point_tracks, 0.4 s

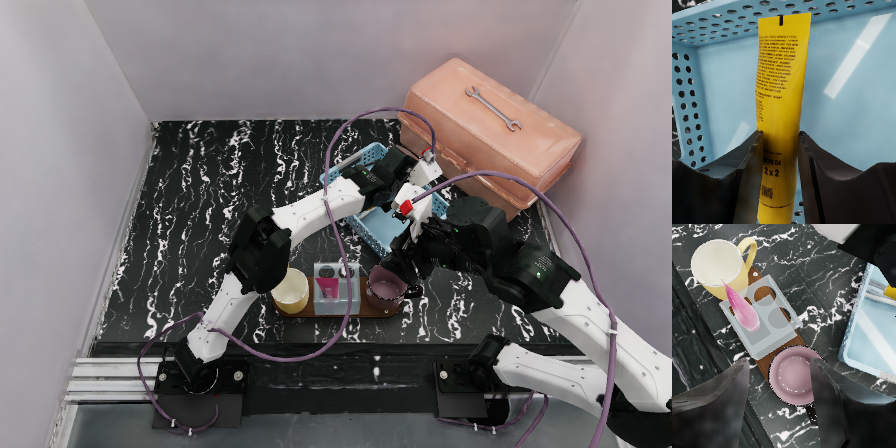R 100 49 737, -74 -13 65, 52 -73 44, 45. L 133 -77 1020, 40 -13 91, 49 87 -9, 24. Camera 943, 0 -51 -86
0: (454.0, 264.7, 0.659)
1: (383.2, 265.5, 0.723)
2: (399.8, 238.0, 0.752)
10: (374.5, 196.3, 0.911)
11: (393.9, 200.7, 1.018)
12: (385.2, 185.6, 1.022)

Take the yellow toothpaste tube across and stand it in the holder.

0: (454.0, 264.6, 0.659)
1: (383.0, 265.8, 0.722)
2: (400.0, 237.7, 0.752)
10: (363.3, 187.8, 0.873)
11: (389.6, 185.7, 0.971)
12: (385.5, 178.4, 0.973)
